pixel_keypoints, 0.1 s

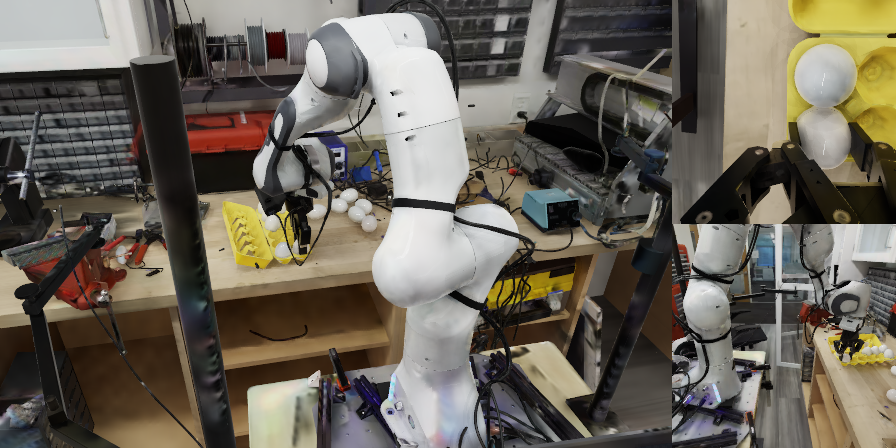R -95 58 1331, 0 86 51, -31 -49 82, 43. Camera 772, 0 -86 -51

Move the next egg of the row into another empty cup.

R463474499466537511464529486
